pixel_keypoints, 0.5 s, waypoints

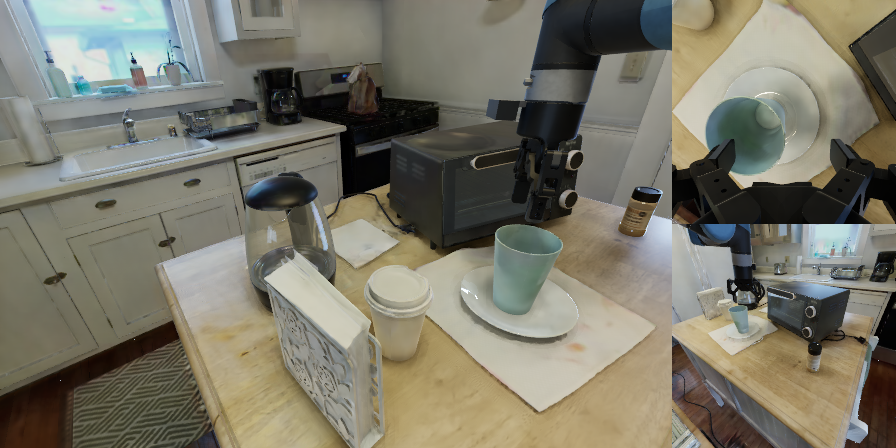R 297 -26 513, -3 92 38, 27 -36 89, 84. Camera 400, -6 -88 -47

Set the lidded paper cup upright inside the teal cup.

R657455296620613329609539363
